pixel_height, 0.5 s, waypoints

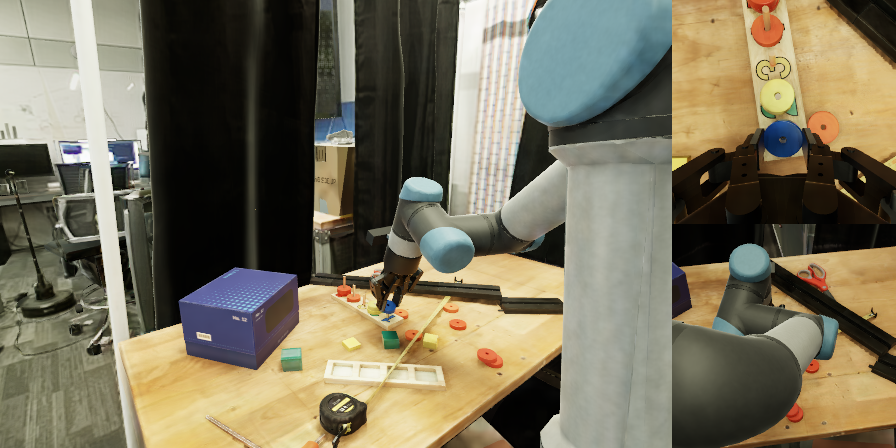R 113 386 774, -16 94 30, 87 0 48, 33. Camera 444, -1 25 97, 100 3 0

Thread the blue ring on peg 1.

R389305049500500500484
